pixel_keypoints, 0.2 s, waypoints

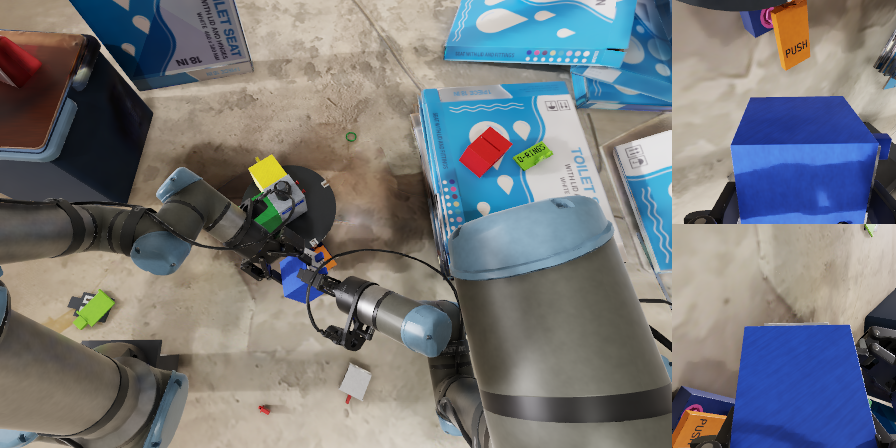R -54 122 757, -68 -15 71, -62 -39 -68, 73. L -88 108 759, 67 56 49, 75 -54 -39, 82. Camera 945, 1 -33 -94

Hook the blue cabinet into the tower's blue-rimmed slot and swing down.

R514605500484585482468576518 L419527497477552495444586499
